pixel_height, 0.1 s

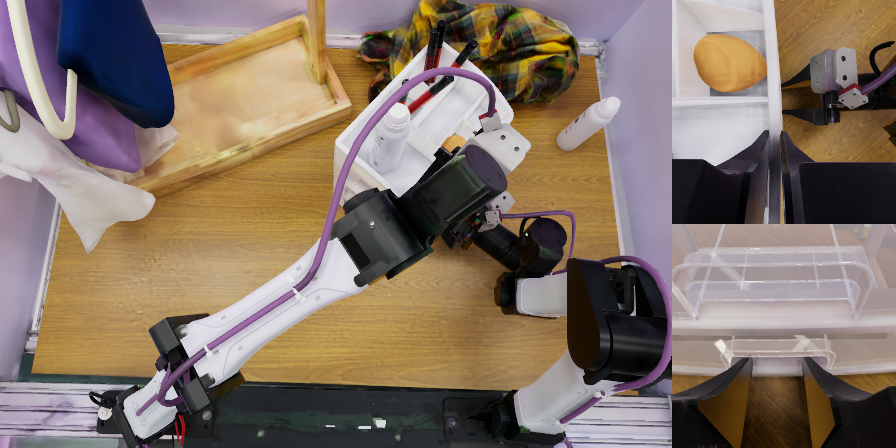R 207 800 230, -74 15 65, 66 0 75, 40. L 171 600 199, 54 64 55, 72 0 -70, 9. Camera 826, 1 97 24, 100 -1 0

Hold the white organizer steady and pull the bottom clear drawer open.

R438207022500502501501 L449192225500500500491
